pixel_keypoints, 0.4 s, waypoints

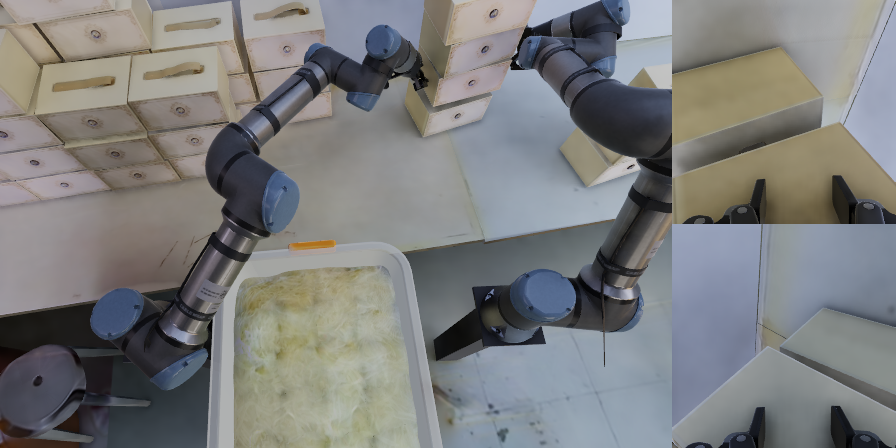R 493 -513 1189, -60 0 80, 25 95 19, 49. L 257 -450 1175, 49 -9 87, -28 -96 6, 48. Camera 1076, -2 -42 -91

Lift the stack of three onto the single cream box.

R696232510654238507658269506 L571265498581265498586293499
